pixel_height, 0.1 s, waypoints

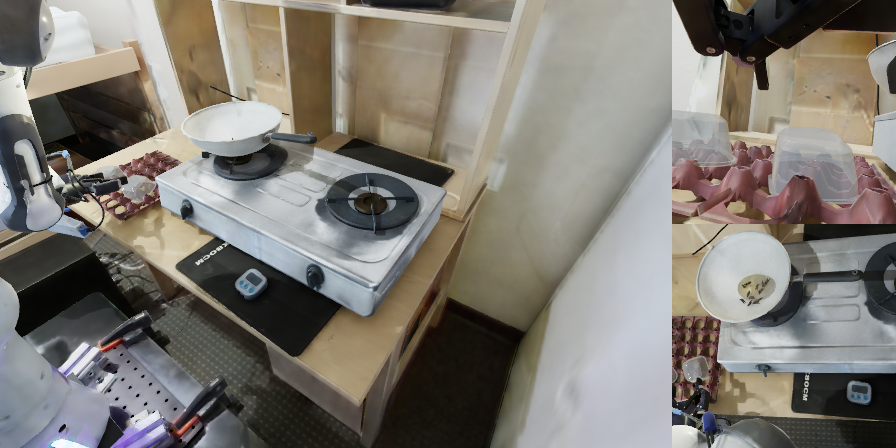R -613 512 790, 34 31 89, 94 -8 -33, 85. Camera 624, 0 65 76, 100 1 0

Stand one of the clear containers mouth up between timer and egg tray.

R125182084500500501498
